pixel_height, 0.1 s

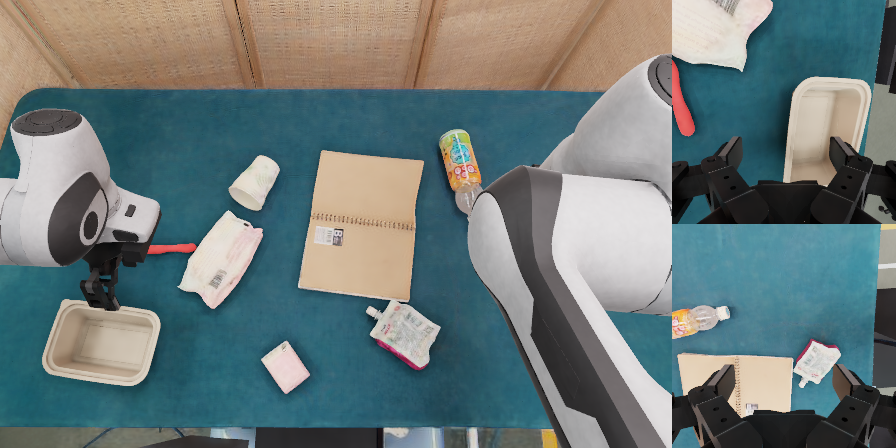R 242 575 192, 0 100 0, -8 0 -100, 85. L -350 750 182, -9 94 -34, -4 -34 -94, 77. Camera 868, 1 93 36, 100 -1 0

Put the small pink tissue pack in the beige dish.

R517245293500500500500 L147276128505487508508
